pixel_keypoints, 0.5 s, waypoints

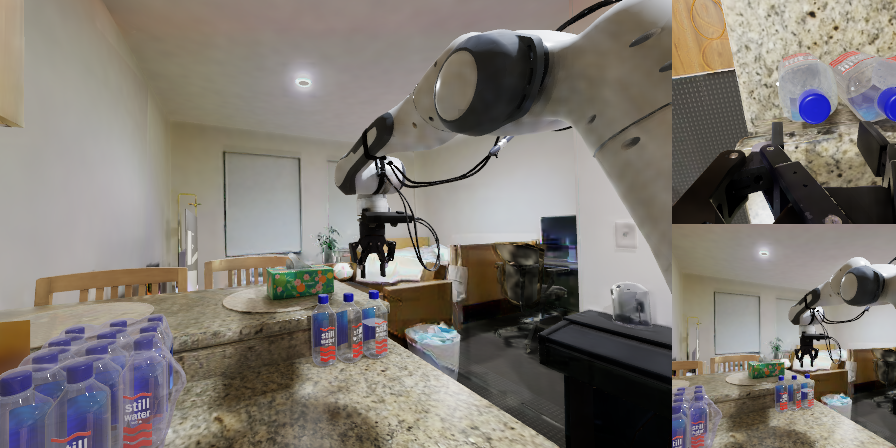R 107 146 780, 3 100 -2, -96 2 -28, 57. Camera 364, -2 -100 1

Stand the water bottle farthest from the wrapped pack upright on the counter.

R533512525545571522523573527
